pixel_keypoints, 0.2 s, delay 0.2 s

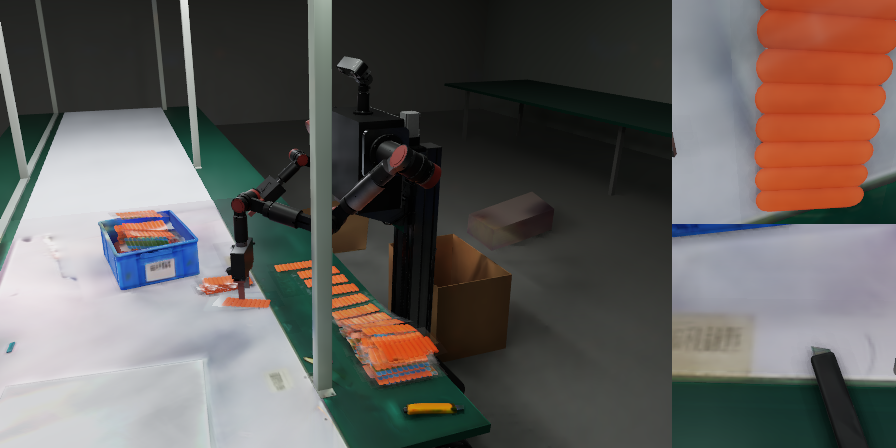R -346 -55 2355, -71 70 -7, -37 -30 88, 70. L -300 216 1935, 0 94 35, 6 -35 94, 70. Base. Head 0 48. Camera 925, 0 -94 -34

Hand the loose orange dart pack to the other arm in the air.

R436449500417484500411475500 L407558514412598514405617515 E500499
